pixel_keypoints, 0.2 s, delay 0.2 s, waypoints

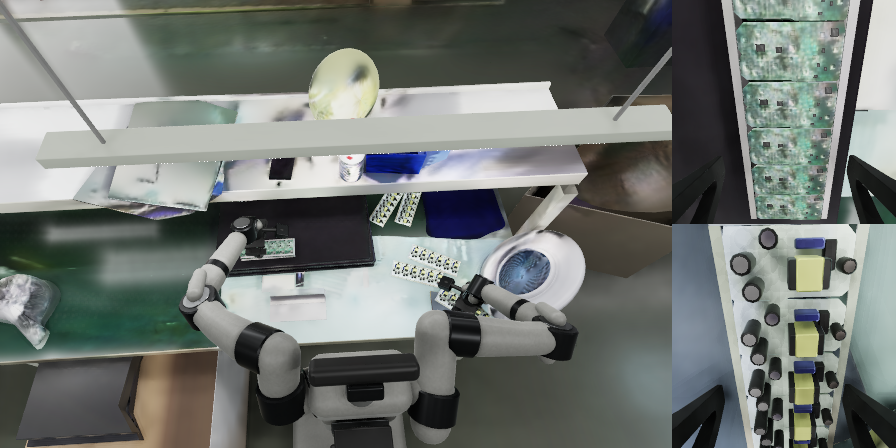R 432 282 1339, 2 51 86, 58 -71 40, 74. L -261 73 1360, 2 49 87, 6 87 -49, 79. Camera 1323, 0 -50 -87

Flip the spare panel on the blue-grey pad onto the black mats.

R636605502619642501633606503 L417507500424553498425511502
